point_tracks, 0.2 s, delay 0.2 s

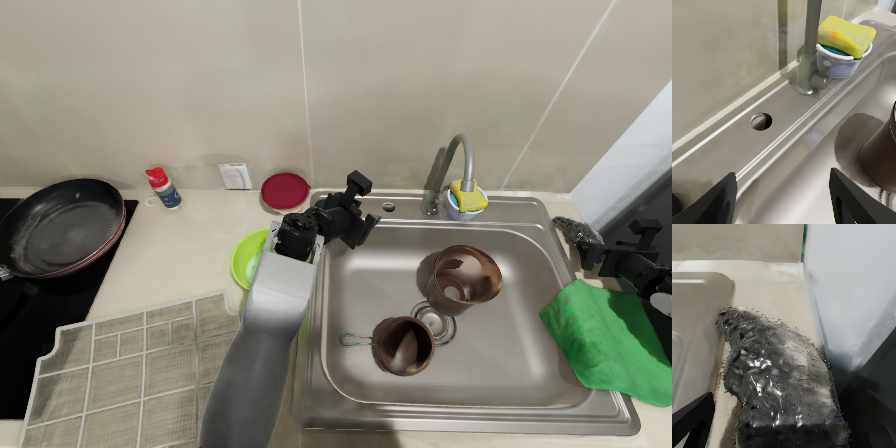R 628 51 789, 3 -42 91, 100 4 -2, 89. L 67 -25 715, 64 -22 73, 68 60 -42, 55. Base. Head 0 54. Camera 712, 1 -58 -81
0: (640.6, 273.1, 0.680)
1: (577.0, 244.3, 0.790)
2: (623.4, 246.3, 0.788)
10: (330.4, 224.8, 0.627)
11: (379.8, 223.0, 0.699)
12: (354.6, 202.5, 0.730)
base: (0.000, 0.000, 0.000)
head: (0.000, 0.944)

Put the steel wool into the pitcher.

0: (635.6, 273.8, 0.691)
1: (573.4, 245.2, 0.801)
2: (619.4, 247.1, 0.799)
10: (330.5, 224.9, 0.627)
11: (379.8, 223.1, 0.699)
12: (354.6, 202.5, 0.730)
head: (0.000, 0.943)
